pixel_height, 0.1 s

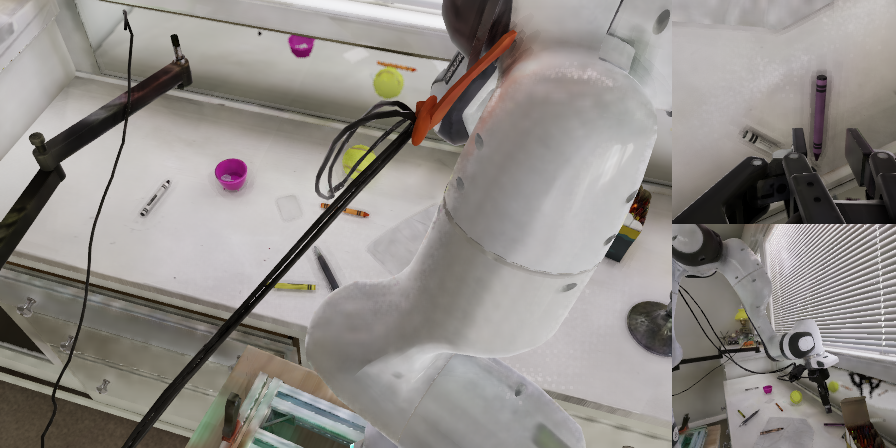R 284 769 725, 14 98 12, -65 0 76, 33. Camera 846, 0 79 61, 100 0 0

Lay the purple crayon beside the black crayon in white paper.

R497168060499498501501
